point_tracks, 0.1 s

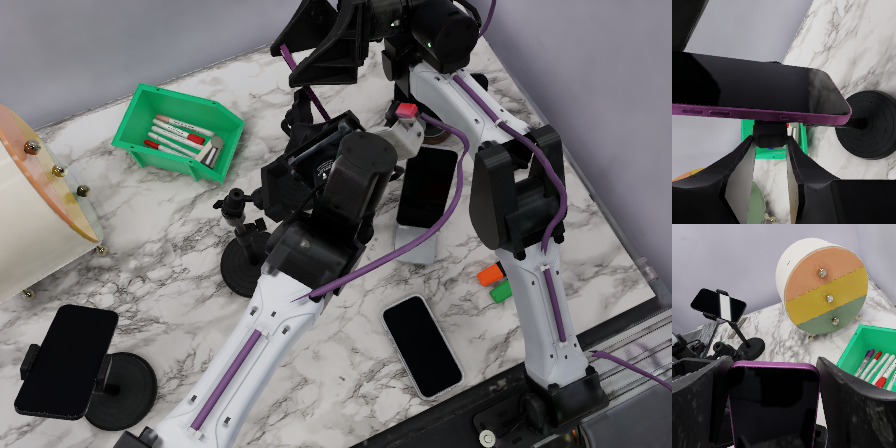R -57 -202 653, -93 27 -26, -37 -68 63, 71. L -37 -118 708, -11 -75 65, 58 48 65, 24. Camera 853, 1 -34 -94
0: (378.6, 40.7, 0.684)
1: (301.4, 77.4, 0.624)
2: (277.8, 41.1, 0.682)
10: (315.5, 200.4, 0.630)
11: (318.0, 144.4, 0.722)
12: (297.1, 124.6, 0.693)

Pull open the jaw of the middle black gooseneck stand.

0: (372.1, 48.7, 0.714)
1: (291.8, 72.3, 0.665)
2: (280.1, 56.9, 0.701)
10: (315.8, 194.2, 0.638)
11: (310.8, 133.4, 0.721)
12: (301.6, 124.6, 0.708)
